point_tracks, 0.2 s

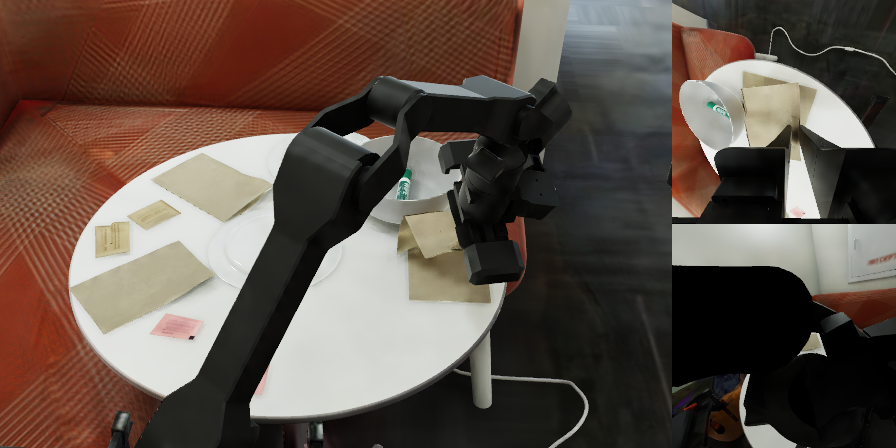R 163 20 1093, -6 52 85, 14 85 -51, 6. Camera 790, 0 -79 -62
0: (487.2, 186.3, 0.991)
1: (465.1, 231.2, 1.100)
2: (469.7, 249.3, 1.087)

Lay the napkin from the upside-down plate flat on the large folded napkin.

0: (489.2, 198.3, 0.994)
1: (467.6, 245.1, 1.101)
2: (471.1, 258.9, 1.090)
